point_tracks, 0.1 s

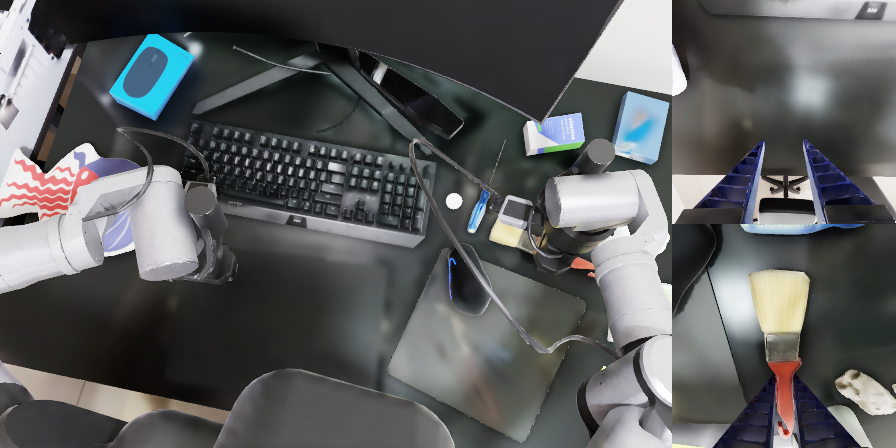R 360 43 1124, 0 25 97, 43 -87 23, 19. L -202 80 1026, 1 26 97, 99 13 -4, 45. Camera 1121, 0 -25 -97
0: (573.3, 232.6, 1.008)
1: (545.0, 260.0, 1.119)
2: (553.3, 239.4, 1.128)
10: (187.8, 260.0, 0.910)
11: (225.8, 278.7, 1.025)
12: (184.4, 272.9, 1.028)

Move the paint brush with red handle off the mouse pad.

0: (572.2, 233.6, 1.012)
1: (546.2, 255.9, 1.126)
2: (550.4, 245.5, 1.130)
10: (191.8, 261.5, 0.909)
11: (229.2, 279.9, 1.024)
12: (188.1, 273.7, 1.027)
